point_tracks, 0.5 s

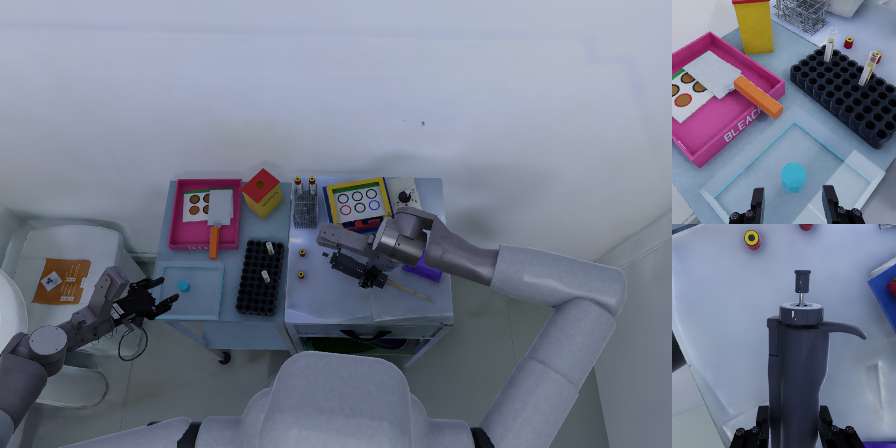R 71 114 1094, -18 33 93, 36 -85 37, 37. L -381 148 1061, 58 -30 76, 70 65 -28, 47. Camera 1134, 0 -40 -92
0: (380.3, 259.8, 0.983)
1: (362.4, 284.7, 1.083)
2: (370.9, 262.4, 1.105)
10: (115.5, 314.1, 0.970)
11: (174.7, 300.8, 1.052)
12: (156.7, 280.1, 1.071)

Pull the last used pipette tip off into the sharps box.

0: (383.7, 270.7, 1.013)
1: (374.2, 289.3, 1.120)
2: (376.9, 281.7, 1.128)
10: (116.0, 314.3, 0.971)
11: (175.3, 301.5, 1.052)
12: (157.2, 280.3, 1.071)
